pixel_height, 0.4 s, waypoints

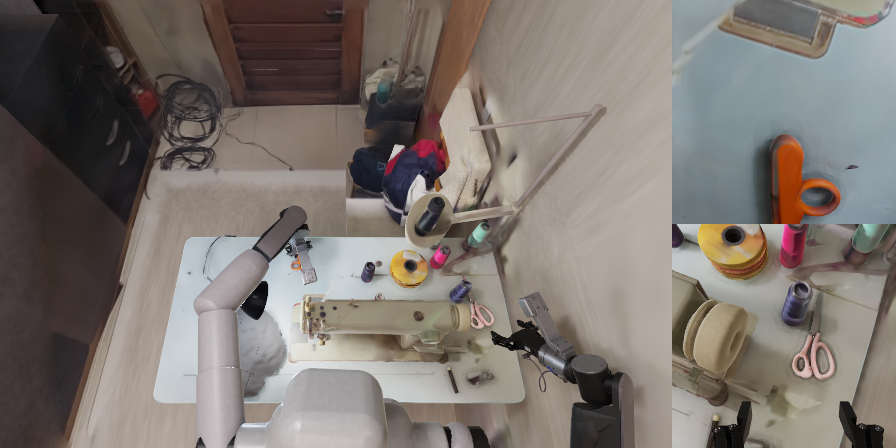R 453 982 225, -18 83 53, 93 -3 36, 70. L -116 1199 535, -3 99 10, -95 0 -31, 23. Camera 1215, 1 88 48, 100 -1 0

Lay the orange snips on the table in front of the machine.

L299248057500500500477
